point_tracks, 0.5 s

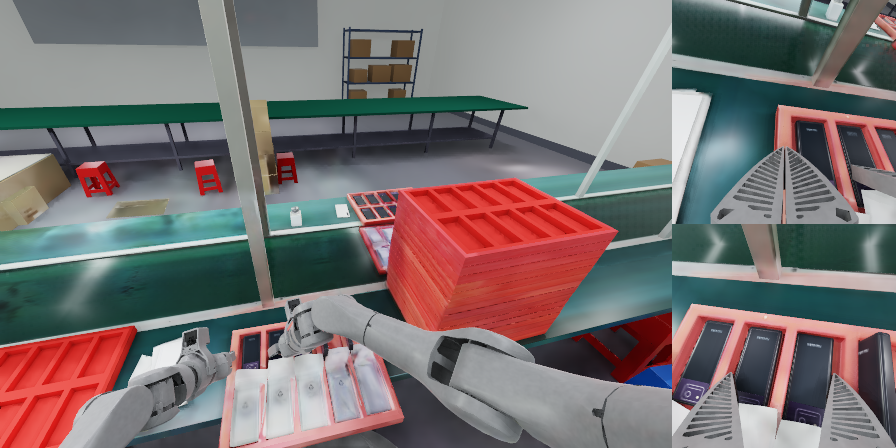R -137 379 835, -26 52 81, 91 -13 38, 120. L -307 384 794, 3 26 97, 96 -28 5, 0. Base. Camera 806, 1 -83 -55
0: (297.3, 340.4, 0.737)
1: (268.5, 354.3, 0.808)
2: (313.0, 340.5, 0.861)
10: (211.9, 365.0, 0.678)
11: (234.4, 354.1, 0.794)
12: (227.7, 356.2, 0.793)
base: (0.000, 0.000, 0.000)

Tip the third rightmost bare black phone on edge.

0: (301.3, 336.2, 0.731)
1: (266.5, 348.6, 0.791)
2: (311.1, 339.1, 0.855)
10: (212.4, 368.8, 0.677)
11: (234.8, 358.9, 0.792)
12: (228.1, 361.0, 0.791)
base: (0.000, 0.000, -0.001)
